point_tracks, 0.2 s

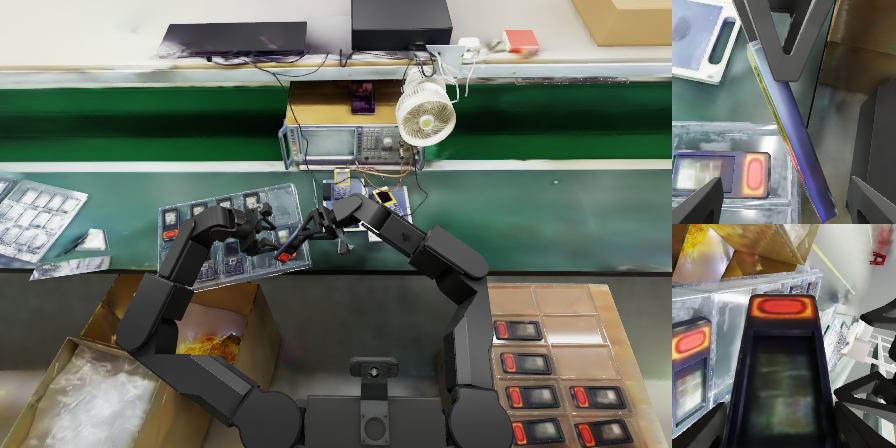R -81 28 1136, -85 44 29, -43 -25 -87, 53. L -168 38 1105, 72 25 65, 23 80 -56, 64. Camera 1860, -3 -56 -83
0: (343.6, 214.8, 1.101)
1: (313.0, 237.2, 1.168)
2: (300.0, 231.1, 1.104)
10: (234.8, 227.1, 1.027)
11: (276.2, 250.8, 1.082)
12: (271.5, 225.5, 1.128)

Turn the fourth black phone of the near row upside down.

0: (344.4, 216.6, 1.103)
1: (311.3, 234.5, 1.168)
2: (303.8, 237.9, 1.109)
10: (236.7, 228.0, 1.030)
11: (278.2, 251.3, 1.084)
12: (273.5, 225.9, 1.131)
